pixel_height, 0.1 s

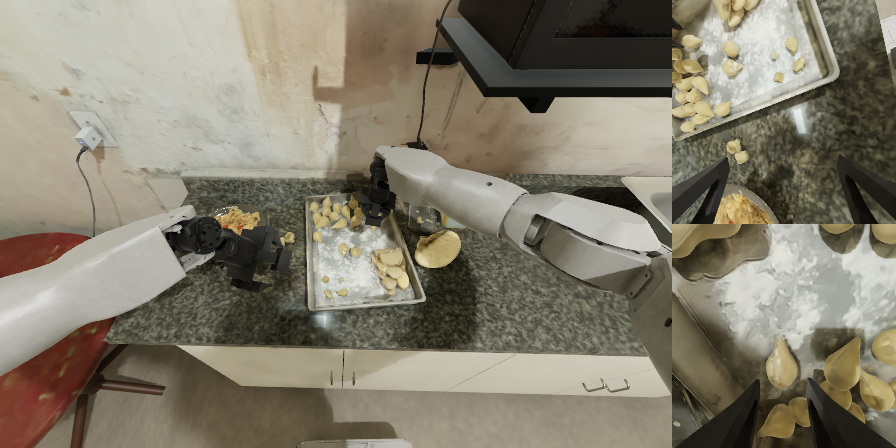R 115 645 558, -2 100 0, -97 -2 24, 39. L -149 533 321, 41 88 25, -24 36 -90, 88. Base. Head 0 50. Camera 691, -1 77 64, 100 1 0

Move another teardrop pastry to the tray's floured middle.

R374221029499500500499 L273264158500500500501 B500500500
